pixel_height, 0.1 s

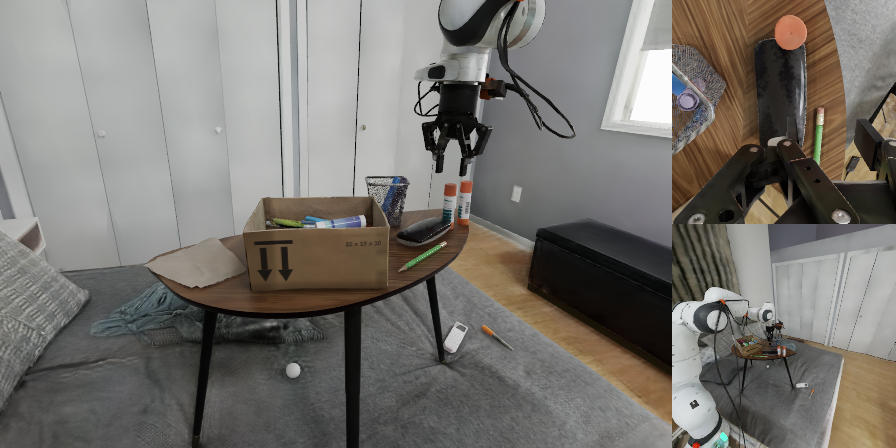R 236 149 794, -3 100 0, 76 2 -65, 48. Camera 300, 0 32 95, 100 1 0

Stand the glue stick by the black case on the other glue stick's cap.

R453166151498496498504
